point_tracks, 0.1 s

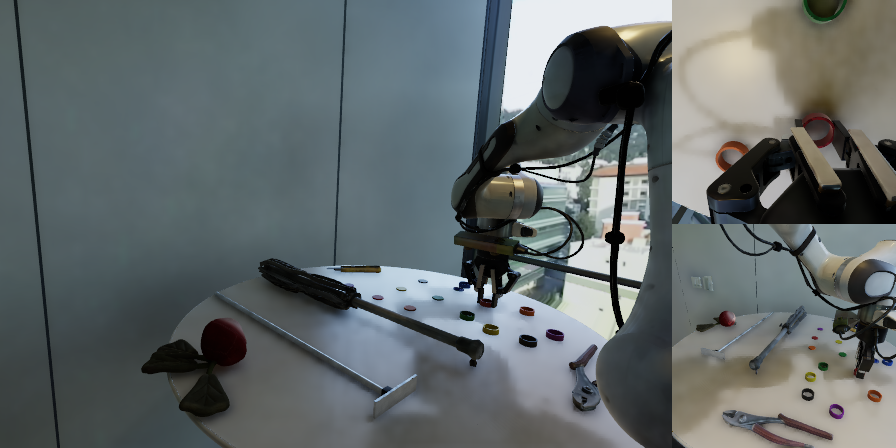R 383 193 935, -4 98 17, -69 -15 70, 33. Camera 347, 4 -99 -16
0: (492.5, 254.4, 0.915)
1: (497.7, 303.5, 0.917)
2: (477.3, 297.4, 0.954)

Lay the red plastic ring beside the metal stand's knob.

0: (495.4, 237.0, 0.882)
1: (494.0, 286.4, 0.894)
2: (485.9, 284.3, 0.908)
